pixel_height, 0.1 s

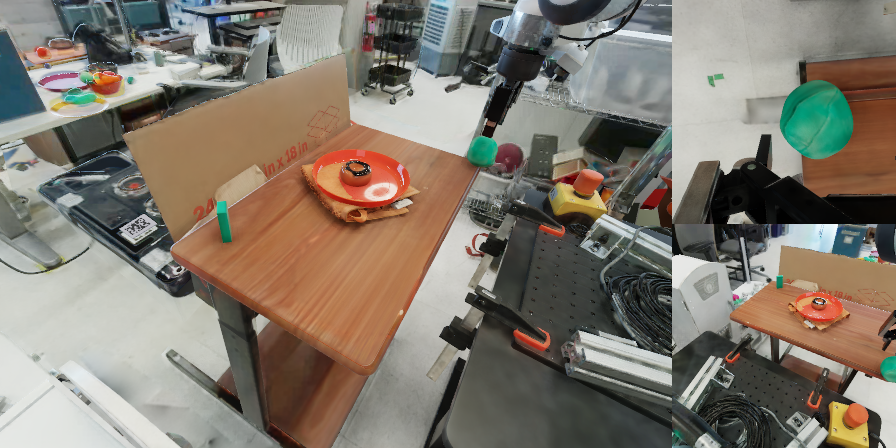R 360 281 673, 0 100 -1, -57 -1 -82, 87. Camera 366, 5 65 76, 100 -7 0

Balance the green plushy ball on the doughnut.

R486142055501501499499
